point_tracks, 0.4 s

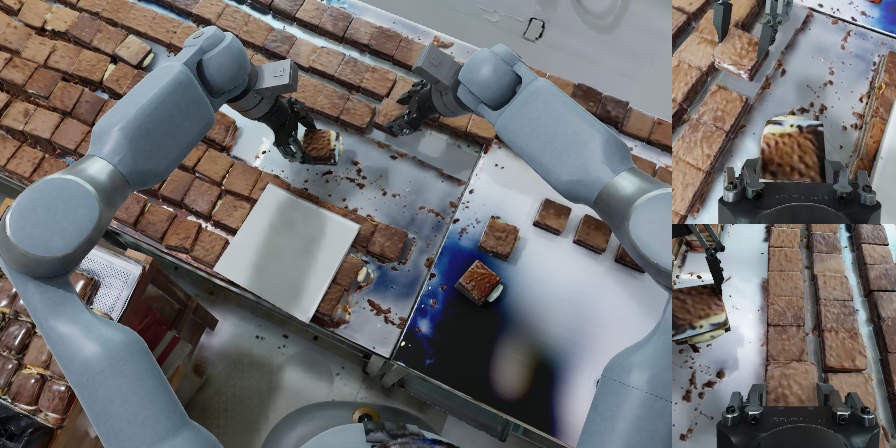R 106 -206 1135, -41 1 91, 45 -87 21, 52. L -41 -145 1117, 45 30 84, -4 95 -32, 66. Camera 1070, 0 -32 -95
0: (426.6, 103.4, 1.026)
1: (383.7, 131.6, 1.127)
2: (399.9, 100.1, 1.143)
10: (280.1, 117.8, 1.017)
11: (312.8, 167.8, 1.103)
12: (315.0, 126.6, 1.131)

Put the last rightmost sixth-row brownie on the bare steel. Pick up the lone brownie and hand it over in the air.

0: (427.8, 101.4, 1.017)
1: (384.2, 129.4, 1.118)
2: (400.1, 98.5, 1.134)
10: (281.5, 116.1, 1.010)
11: (314.5, 165.8, 1.097)
12: (316.8, 125.4, 1.124)
